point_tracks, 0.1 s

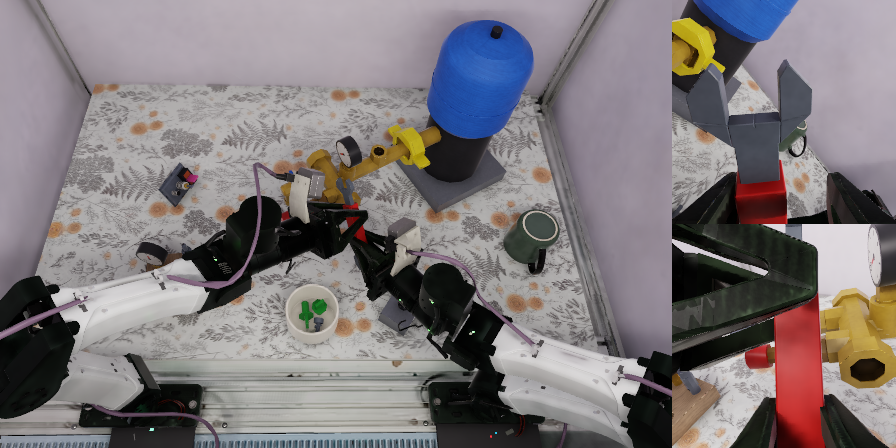R 41 27 836, -64 -63 44, 76 -43 50, 18. L 27 -18 810, 84 -35 42, 51 23 -83, 41. Camera 956, 4 -49 -87
0: (412.3, 289.7, 0.783)
1: (352.5, 245.3, 0.827)
2: (369.3, 235.2, 0.846)
10: (287.2, 240.0, 0.760)
11: (363.4, 216.9, 0.784)
12: (342.8, 208.8, 0.835)

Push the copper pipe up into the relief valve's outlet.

0: (415.4, 285.6, 0.786)
1: (364.6, 235.1, 0.838)
2: (373.9, 230.7, 0.847)
10: (281.4, 243.7, 0.761)
11: (357.7, 221.0, 0.787)
12: (337.0, 212.7, 0.838)
